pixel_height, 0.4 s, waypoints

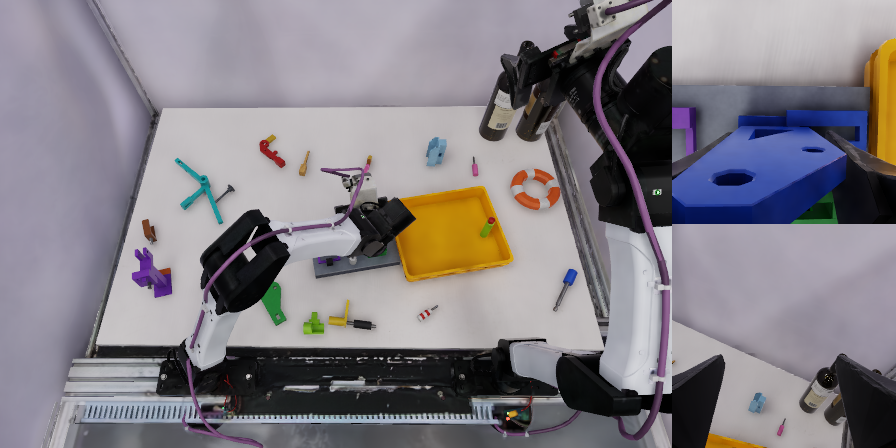R 259 404 496, -33 -8 94, 92 -26 30, 84. L 39 920 501, -9 68 73, 98 -6 18, 61. Camera 970, -2 87 49, 100 3 0

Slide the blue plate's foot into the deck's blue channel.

R539045566 L366227054501501494499
